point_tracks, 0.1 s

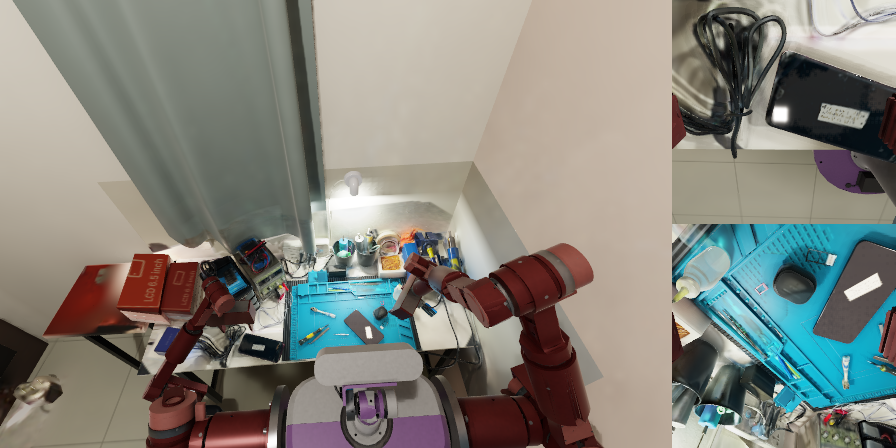R 220 270 1061, -18 43 89, -53 72 -45, 92. L -358 378 1093, 2 68 73, 100 -6 3, 92. Camera 1159, -3 -68 -74
0: (412.1, 292.9, 0.955)
1: (405.3, 287.6, 1.087)
2: (391.3, 314.0, 1.036)
10: (228.3, 312.8, 1.005)
11: (253.1, 326.9, 1.095)
12: (222.1, 329.1, 1.092)

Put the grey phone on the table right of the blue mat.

0: (399.6, 285.5, 0.984)
1: (396.8, 280.6, 1.115)
2: (374.4, 298.5, 1.076)
